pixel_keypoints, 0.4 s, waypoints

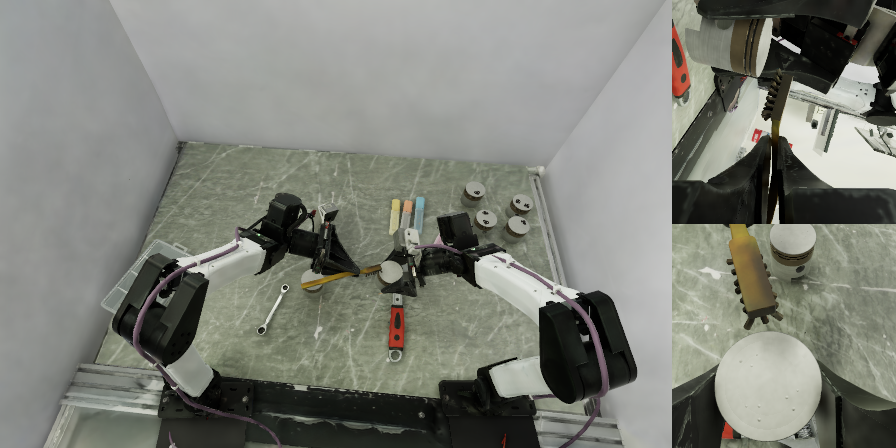R 113 121 858, -94 20 29, -2 -85 52, 55. L 38 96 800, 96 24 14, 26 -62 -74, 6. Camera 901, 0 -53 -85

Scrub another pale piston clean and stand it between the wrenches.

R601566500549589513548568488 L463548502519562506516570500
